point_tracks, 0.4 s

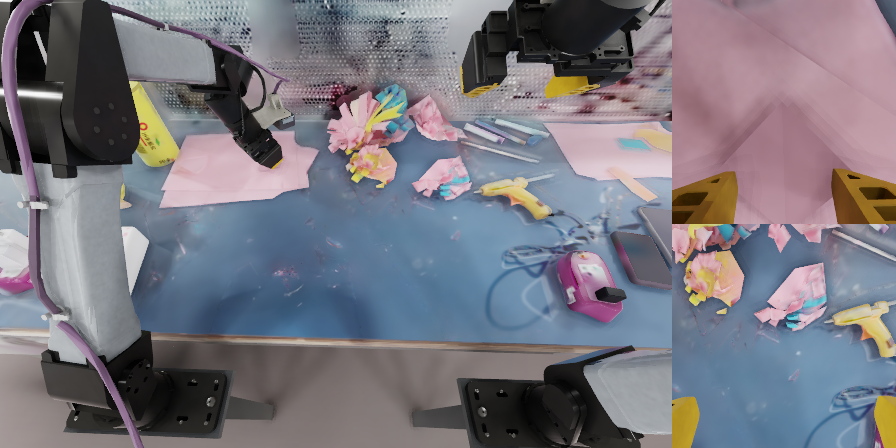R 219 -169 336, 2 14 99, 100 1 -2, 87. L -159 -159 648, 27 38 88, 66 60 -46, 45. Camera 461, -2 -59 -81
0: (608.7, -9.5, 0.217)
1: (470.3, 86.8, 0.337)
2: (558.9, 86.4, 0.335)
10: (239.7, 120.6, 0.542)
11: (276.6, 163.8, 0.633)
12: (261.7, 150.4, 0.663)

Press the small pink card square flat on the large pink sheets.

0: (608.8, -9.5, 0.217)
1: (470.0, 86.8, 0.337)
2: (559.4, 86.4, 0.335)
10: (242.6, 125.5, 0.552)
11: (278.6, 167.3, 0.643)
12: (263.6, 153.8, 0.673)
